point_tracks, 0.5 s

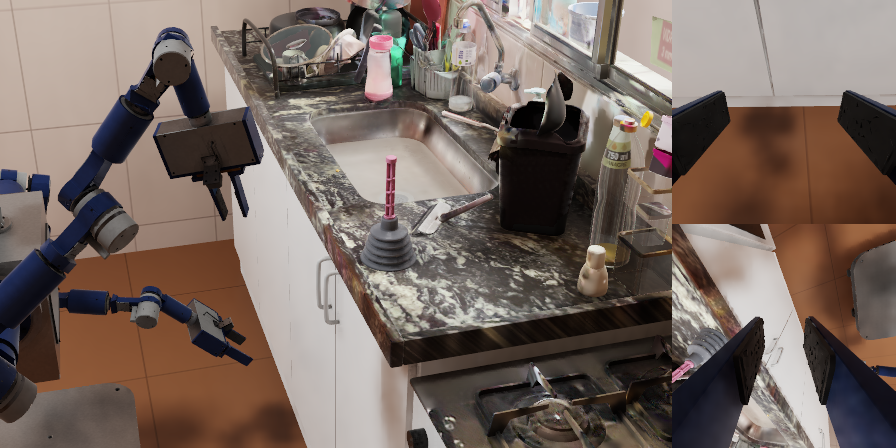R -171 -26 1618, 24 79 56, -97 15 21, 29. L -245 331 2553, 70 51 50, 27 46 -85, 86. Base. Camera 903, 0 -88 -47
0: (211.2, 148.3, 1.551)
1: (247.6, 206.3, 1.613)
2: (219.7, 210.7, 1.623)
10: (208.0, 329.0, 2.493)
11: (246.6, 361.5, 2.508)
12: (239.2, 338.4, 2.598)
base: (0.000, 0.000, 0.000)

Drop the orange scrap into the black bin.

0: (211.2, 148.2, 1.551)
1: (247.5, 206.3, 1.613)
2: (219.9, 210.7, 1.623)
10: (207.9, 328.9, 2.493)
11: (246.6, 361.5, 2.508)
12: (239.2, 338.4, 2.598)
base: (0.023, 0.009, 0.049)
